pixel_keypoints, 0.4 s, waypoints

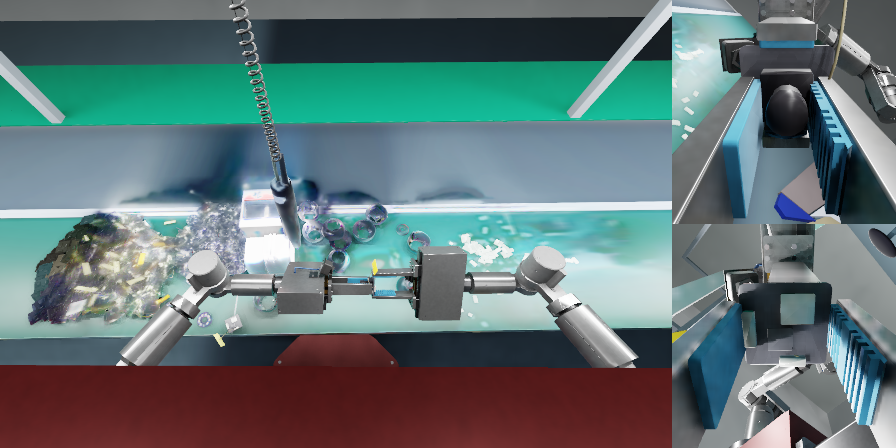R 86 121 590, -100 1 1, 1 97 26, 37. L 59 125 591, 100 0 0, 0 26 -97, 19. Base. Head 0 60. Camera 834, 0 -50 -87

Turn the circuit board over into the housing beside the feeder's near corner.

R601588500542573502542605498 L470591500531605467527579530 B500500500 E500500
